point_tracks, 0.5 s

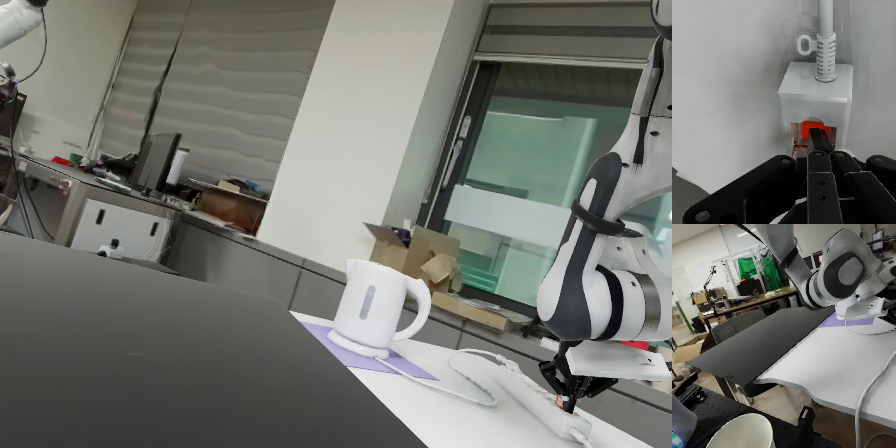R 421 327 813, -1 92 39, -99 -6 11, 0. Camera 208, 31 -95 3
0: (583.3, 351.0, 0.766)
1: (574.3, 405.3, 0.812)
2: (562.7, 404.2, 0.814)

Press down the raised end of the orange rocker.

0: (582.6, 353.1, 0.768)
1: (573.0, 408.0, 0.812)
2: (561.5, 406.8, 0.814)
